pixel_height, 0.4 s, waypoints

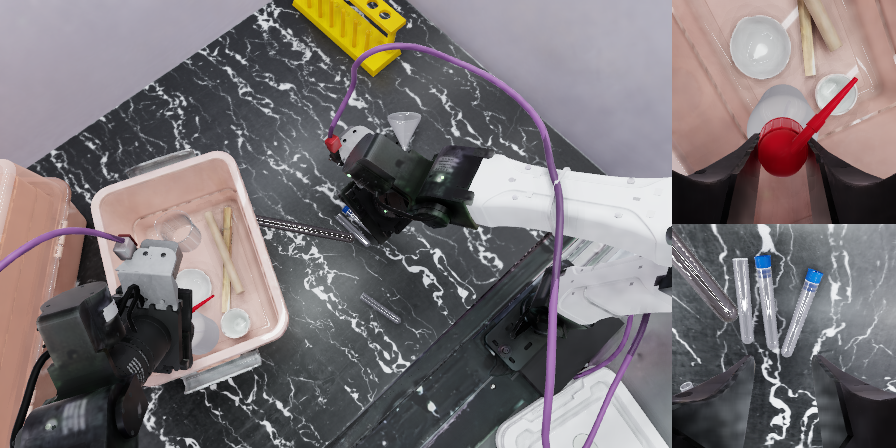R 75 709 239, -29 91 31, 72 -1 70, 44. L -212 641 58, 5 83 56, 100 0 -8, 33. Camera 776, 0 95 30, 100 -1 0

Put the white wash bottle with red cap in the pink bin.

R381219042500498500499 L177326134500500500513
